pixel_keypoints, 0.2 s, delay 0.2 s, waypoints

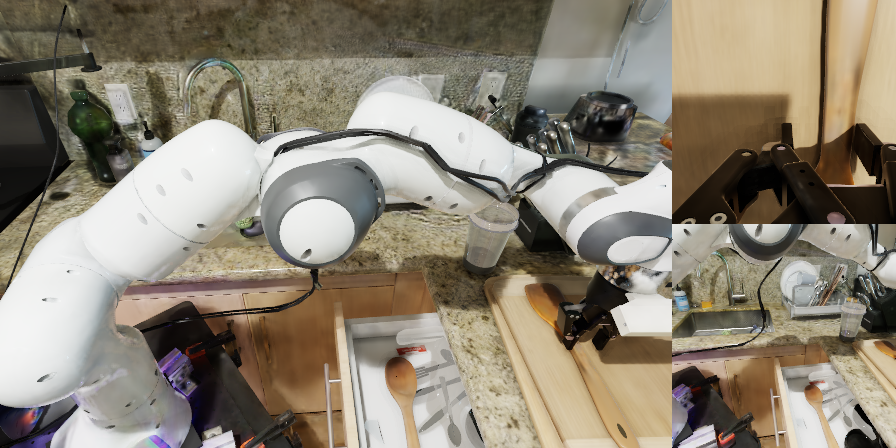R 441 211 671, -1 80 60, -100 -1 0, 50. Camera 779, 0 -80 -61

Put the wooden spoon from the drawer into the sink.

R777599486768670486725669488
